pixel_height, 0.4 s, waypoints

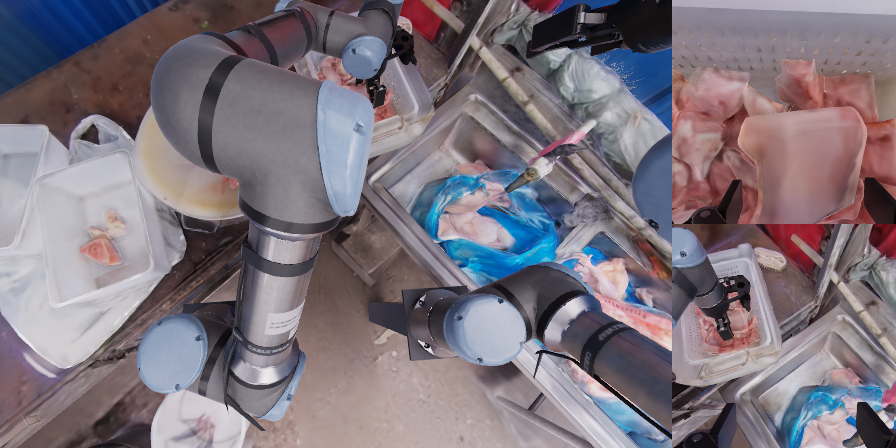R 314 321 330, -3 87 48, 100 0 7, 87. L 112 738 572, 0 100 -1, 37 -1 -93, 88. Camera 804, 4 97 25, 100 -4 0

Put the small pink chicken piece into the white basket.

L366092086500500500499
